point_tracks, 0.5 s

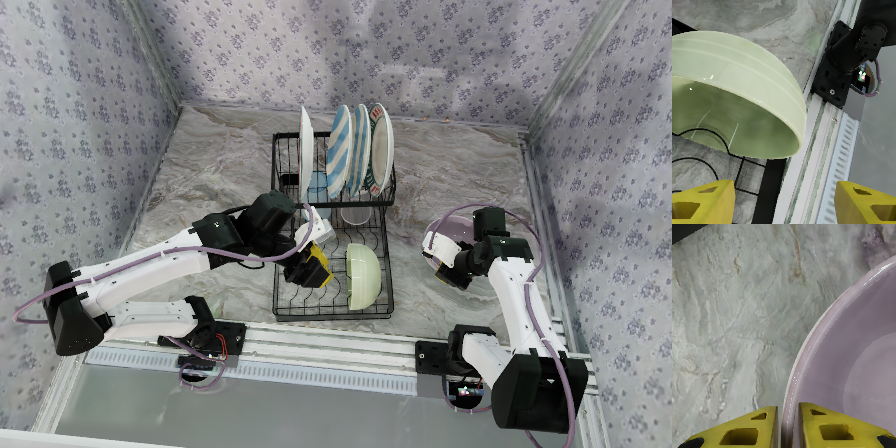R 252 108 920, -30 22 93, 50 -79 35, 7. L -22 94 802, 78 40 49, 25 53 -81, 41. Camera 947, 1 -49 -87
0: (473.7, 262.9, 0.809)
1: (439.6, 274.1, 0.915)
2: (444.2, 264.6, 0.925)
10: (276.2, 248.1, 0.743)
11: (329.0, 278.8, 0.777)
12: (322.3, 260.4, 0.827)

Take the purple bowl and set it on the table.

0: (471.9, 264.4, 0.807)
1: (433.3, 274.3, 0.908)
2: (436.5, 267.4, 0.917)
10: (275.7, 257.3, 0.768)
11: (325.2, 292.3, 0.790)
12: (324.2, 271.9, 0.840)
